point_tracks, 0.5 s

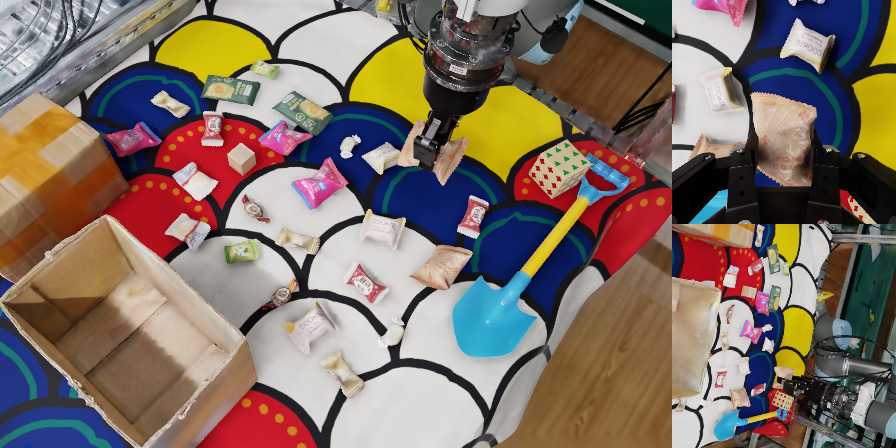R 135 -100 775, -4 49 87, 51 -74 44, 43. Camera 744, 4 -49 -87
0: (454.3, 89.7, 0.670)
1: (424.6, 167.0, 0.761)
2: (444.7, 135.5, 0.789)

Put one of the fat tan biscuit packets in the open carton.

0: (458.5, 50.3, 0.607)
1: (424.1, 141.2, 0.695)
2: (445.9, 108.8, 0.724)
